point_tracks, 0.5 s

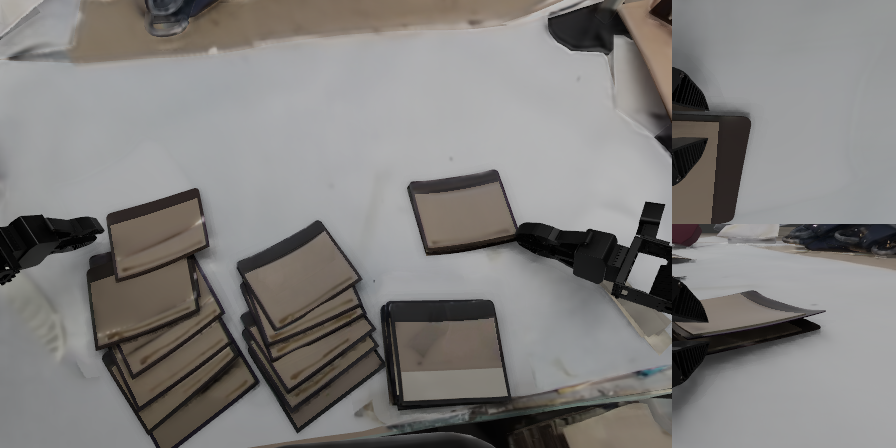R 356 20 751, -71 -30 64, 39 58 71, 15. L -460 15 748, 29 -13 95, 76 -57 -31, 21. Camera 720, 0 -45 -89
0: (595.3, 256.8, 0.675)
1: (523.4, 229.3, 0.739)
2: (524.4, 239.7, 0.764)
10: (26.6, 242.9, 0.635)
11: (98.5, 225.5, 0.742)
12: (86.0, 237.9, 0.755)

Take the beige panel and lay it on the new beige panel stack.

0: (610.2, 260.0, 0.658)
1: (535.0, 229.6, 0.718)
2: (536.3, 244.7, 0.753)
10: (26.6, 243.0, 0.635)
11: (98.6, 225.5, 0.742)
12: (85.9, 238.1, 0.755)
